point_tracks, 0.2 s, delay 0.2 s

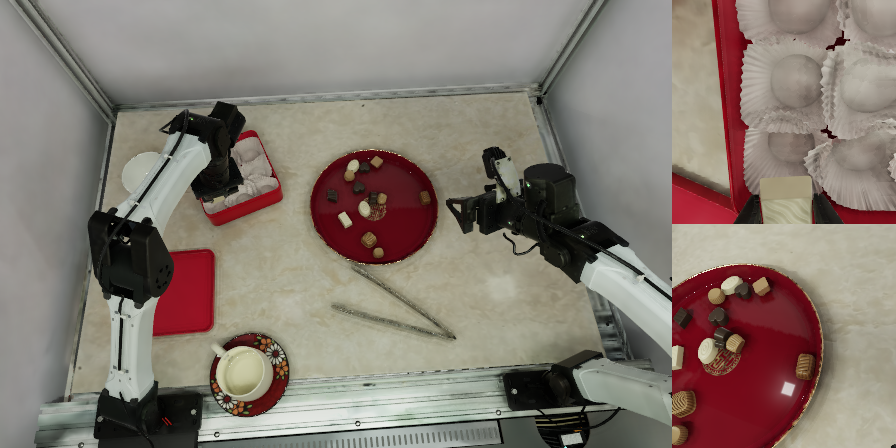R 263 -52 832, -44 -33 83, 89 -30 35, 90. L -264 -64 949, -19 37 91, 87 -36 33, 27. Camera 927, 0 -40 -92
0: (520.9, 216.6, 0.732)
1: (448.9, 205.3, 0.813)
2: (492.8, 189.4, 0.852)
10: (213.3, 169.0, 0.840)
11: (227.2, 191.6, 0.957)
12: (206.7, 198.7, 0.942)

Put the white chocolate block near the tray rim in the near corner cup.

0: (521.0, 216.5, 0.732)
1: (448.9, 205.2, 0.813)
2: (492.8, 189.3, 0.851)
10: (214.6, 177.0, 0.867)
11: (226.2, 199.2, 0.982)
12: (207.9, 205.7, 0.967)
